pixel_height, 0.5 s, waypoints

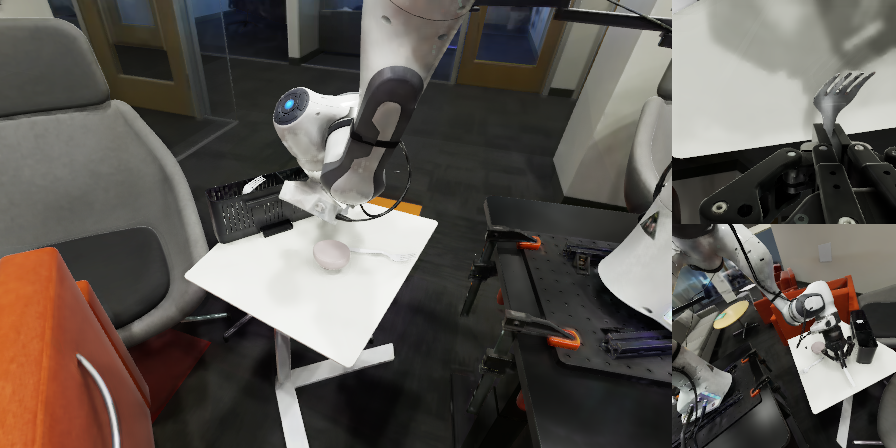R 48 483 724, 33 82 46, -79 -2 61, 8. Camera 536, 2 60 80, 100 -3 0

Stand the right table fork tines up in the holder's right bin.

R355201061497499500492
